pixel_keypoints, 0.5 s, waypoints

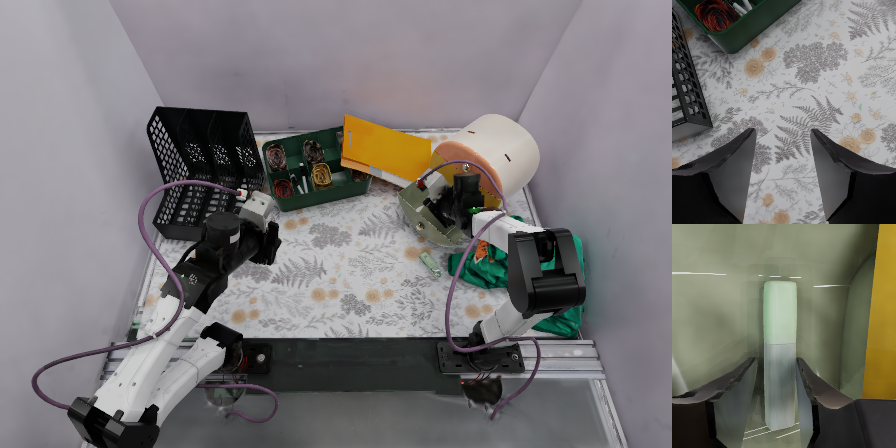R 307 -43 1064, -18 -23 96, 70 -72 -4, 32. L -154 29 854, 39 -42 82, 90 37 -25, 45. Camera 955, -2 -52 -86

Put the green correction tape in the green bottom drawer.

R629492396598489405609472410 L402558500447528499421510501
